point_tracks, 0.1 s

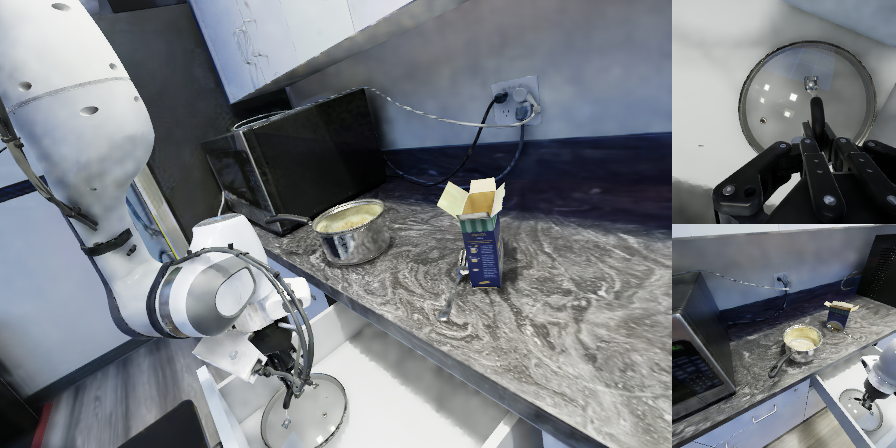R -75 301 593, 28 90 34, -78 1 62, 14. Camera 356, -30 -88 -36
0: (272.2, 337.2, 0.553)
1: (301.5, 391.4, 0.583)
2: (288.6, 385.8, 0.604)

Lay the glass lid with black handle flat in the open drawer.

0: (272.8, 344.2, 0.557)
1: (299.2, 396.7, 0.591)
2: (291.6, 393.2, 0.603)
